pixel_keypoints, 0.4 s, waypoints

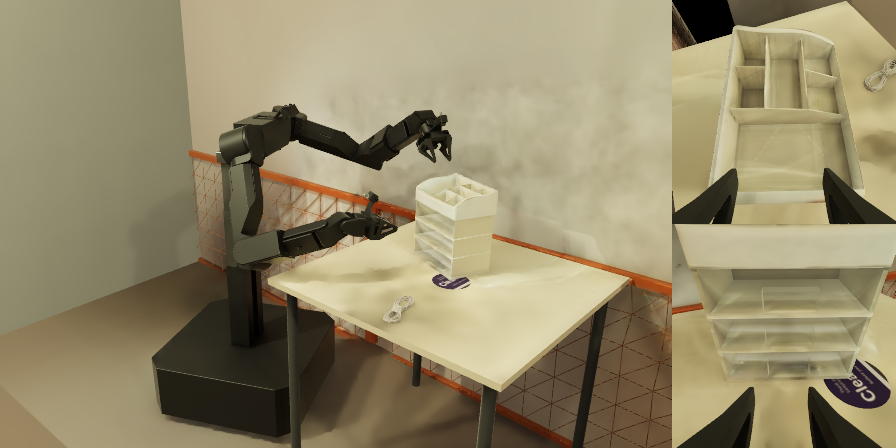R 173 10 1853, 91 7 41, 37 32 -87, 35. L 349 -217 1956, 29 85 -44, -93 13 -36, 55. Base. Camera 798, 0 -94 -34

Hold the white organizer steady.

R521501500550499502560510498 L592360500594404499615401501 B519508501
